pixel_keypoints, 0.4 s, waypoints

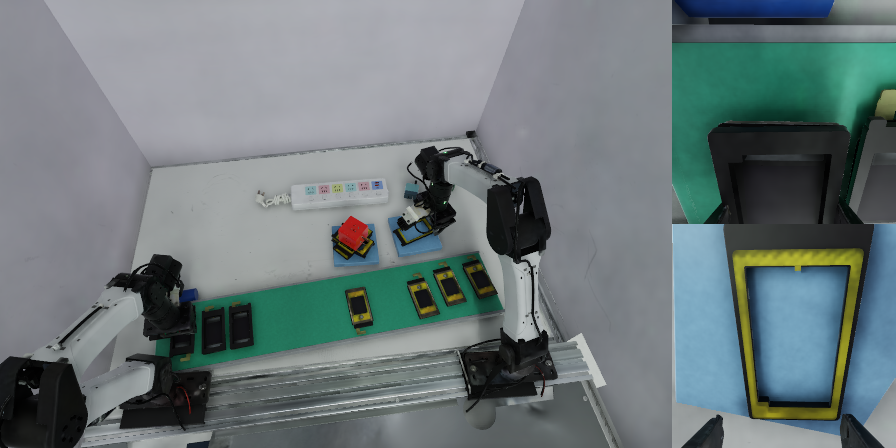R 272 -4 1090, 4 57 82, -41 -74 53, 67. L -378 262 927, 2 57 82, 98 -16 8, 57. Camera 967, -3 -54 -84

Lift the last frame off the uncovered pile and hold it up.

R598463515600519514583483516 L330632517362654516337660518
